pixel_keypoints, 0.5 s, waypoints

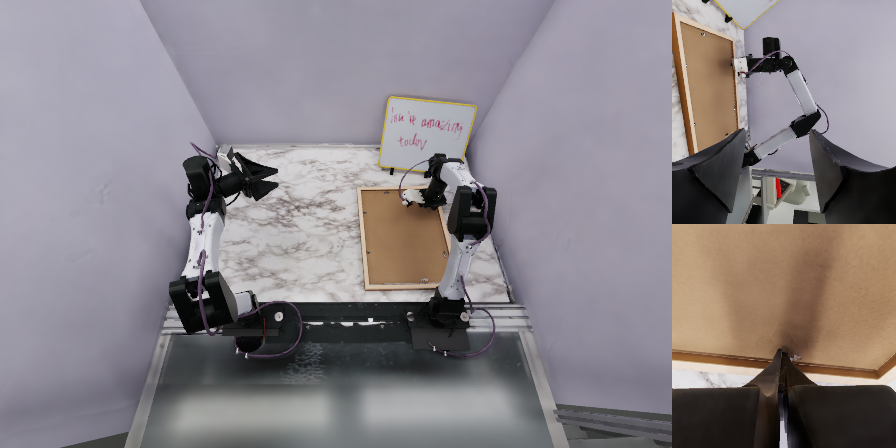R 385 -63 1112, -5 52 85, -17 -85 50, 0. L -183 -136 803, 78 -47 41, 14 -50 -85, 59. Camera 959, 1 -49 -87

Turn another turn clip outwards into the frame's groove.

R608445490597476492595470492 L398456500436415495438443504
